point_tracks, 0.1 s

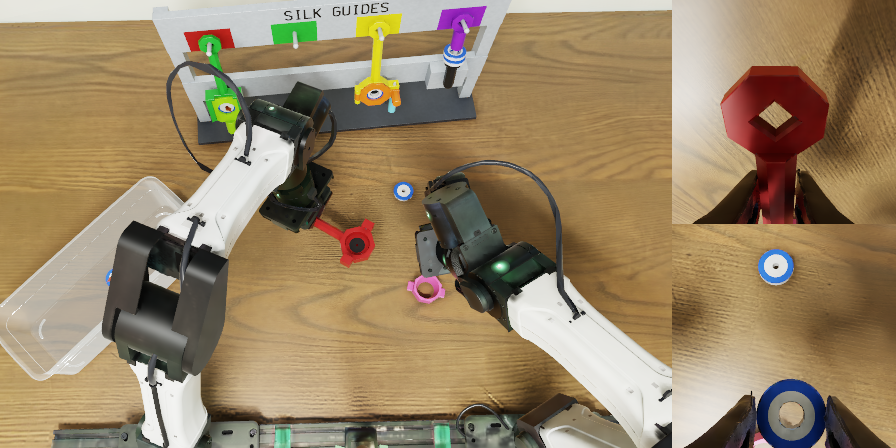R 154 15 838, -9 -20 98, 98 -19 5, 33. L -39 -8 868, 17 42 89, 51 -81 28, 14. Camera 904, 0 -32 -95
0: (464.1, 254.7, 0.721)
1: (421.9, 237.6, 0.837)
2: (456.1, 231.0, 0.839)
10: (292.1, 181.0, 0.761)
11: (316.7, 210.0, 0.873)
12: (305.3, 227.6, 0.863)

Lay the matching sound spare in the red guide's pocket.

0: (419.4, 262.6, 0.672)
1: (394.7, 233.1, 0.786)
2: (408.9, 231.9, 0.787)
10: (292.0, 180.9, 0.761)
11: (314.3, 213.5, 0.871)
12: (307.6, 224.0, 0.865)
